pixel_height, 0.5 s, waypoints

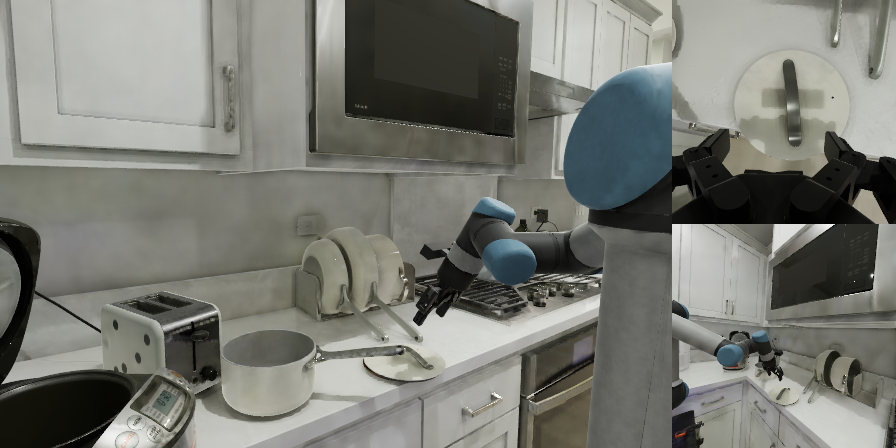R 215 298 865, -36 87 34, 72 3 69, 85. Camera 449, 0 10 100, 100 0 0

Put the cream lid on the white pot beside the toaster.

R427323127506488502500
